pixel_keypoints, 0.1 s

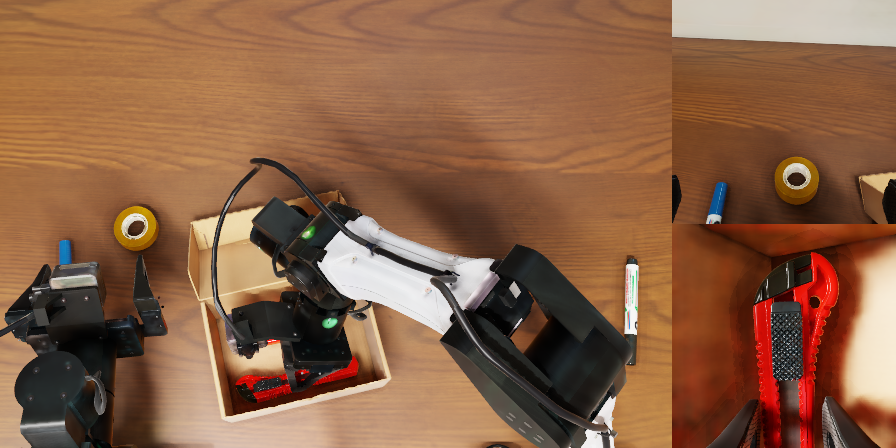R -48 179 856, -26 75 61, -23 -66 72, 27. L -260 50 771, -13 -80 58, 99 -8 11, 93. Camera 908, 3 -33 -94

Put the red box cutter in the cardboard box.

R491628509469752508463710504 L252723500
